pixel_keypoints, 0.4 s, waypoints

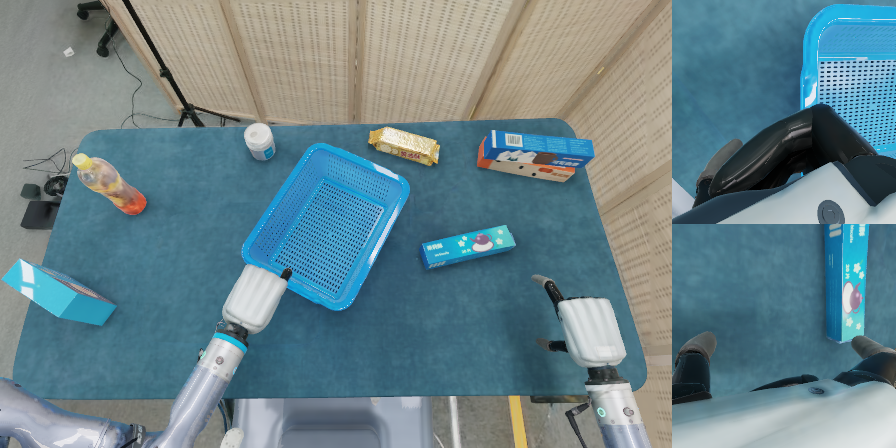R 382 161 675, -14 -3 99, -12 -99 -4, 105, tips 11 70 136, 4 163 140, -6 84 87, -22 83 79, -40 84 73. L -124 138 707, 6 17 98, 48 -87 12, 70, tips -7 81 131, 3 144 139, 14 80 94, 26 83 71, 44 81 67. Camera 846, -3 -39 -92

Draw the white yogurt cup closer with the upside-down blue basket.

L464606531488577523469634525t500500500i500500500
